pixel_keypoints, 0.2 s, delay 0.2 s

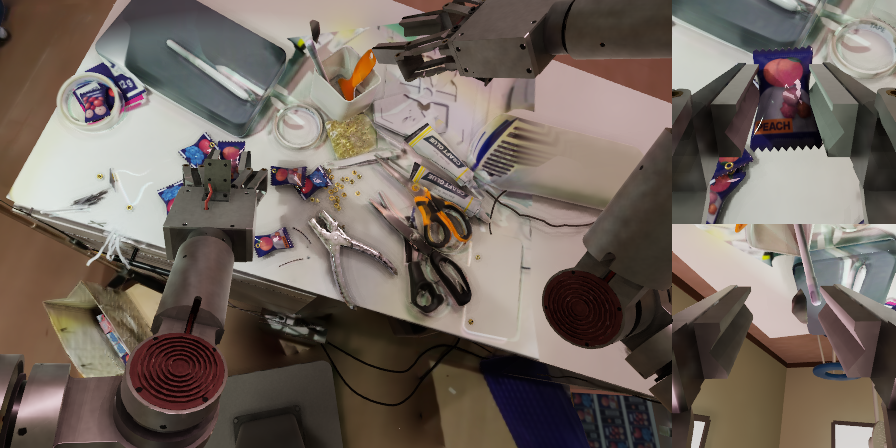R 75 -224 498, -56 -30 78, -66 73 -19, 39. L -144 -86 558, -11 -53 84, 99 3 16, 29. Camera 640, 16 -26 -95

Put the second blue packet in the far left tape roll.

R640221504575205504543254502 L388453484418391485385389490
